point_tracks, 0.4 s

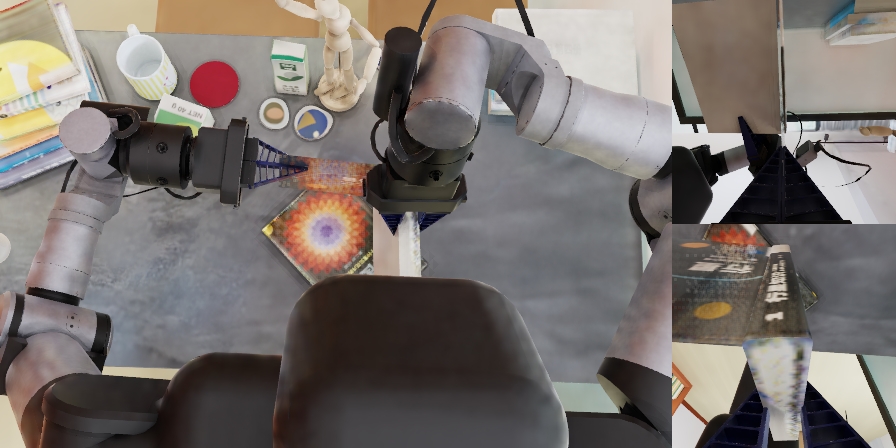R 93 6 834, -8 45 89, 100 0 9, 26. L -48 -77 865, 99 10 8, 8 -99 15, 2. Camera 1059, 0 -17 -99
0: (423.2, 182.7, 0.727)
1: (388.3, 228.2, 0.832)
2: (422.0, 228.2, 0.836)
10: (214.3, 159.3, 0.856)
11: (302.0, 160.5, 0.867)
12: (300.5, 176.1, 0.863)

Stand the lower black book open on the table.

0: (430.1, 178.6, 0.719)
1: (410.4, 225.3, 0.826)
2: (425.5, 225.2, 0.826)
10: (228.7, 161.4, 0.871)
11: (314.8, 161.5, 0.872)
12: (313.5, 175.4, 0.869)
